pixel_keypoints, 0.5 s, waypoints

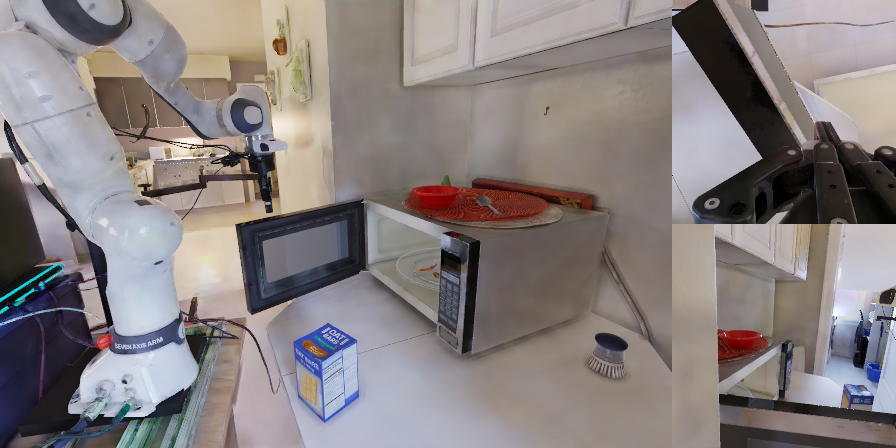R -204 -46 1003, 9 96 28, -16 -27 95, 1. Camera 537, -4 -96 -27

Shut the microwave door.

R434438444443499452442498444
